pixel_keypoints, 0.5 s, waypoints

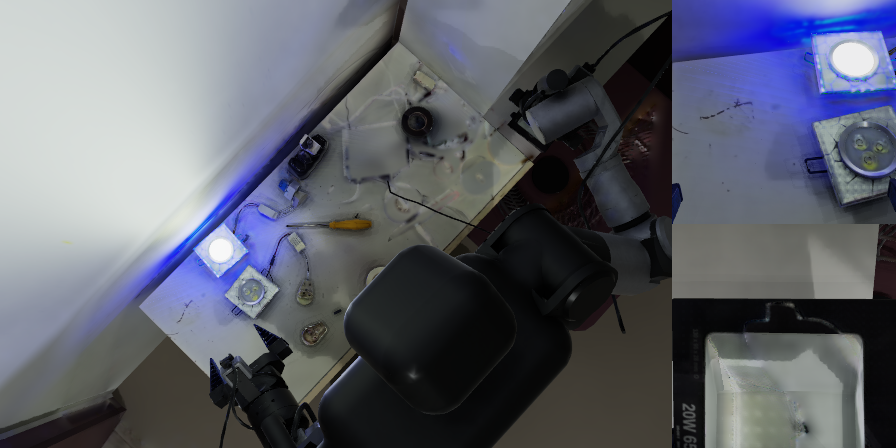R 422 -215 1435, 15 -15 98, 79 62 -3, 96. L -193 231 1331, -51 -59 63, 79 -61 6, 103. Camera 1469, 0 -12 -99

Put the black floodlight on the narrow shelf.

R714334519695318517721354517
